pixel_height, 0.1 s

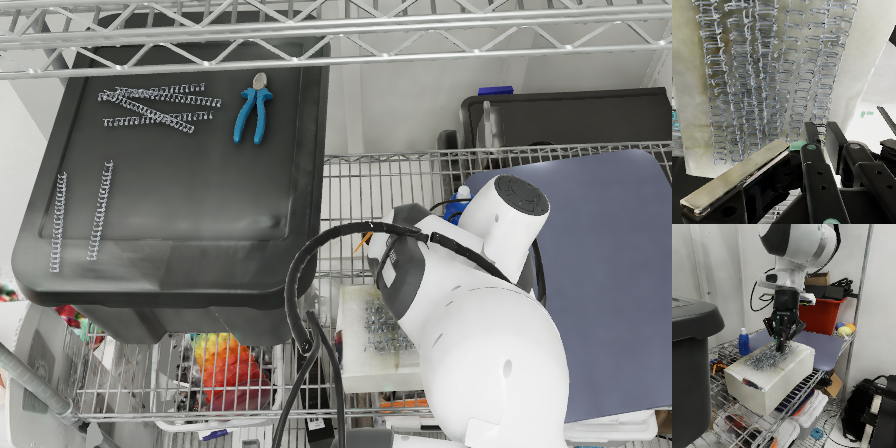R 72 1006 440, -30 95 -8, 16 -3 -99, 12. Camera 1150, -5 84 54, 100 6 0

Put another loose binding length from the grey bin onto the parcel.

R423325140503500499488
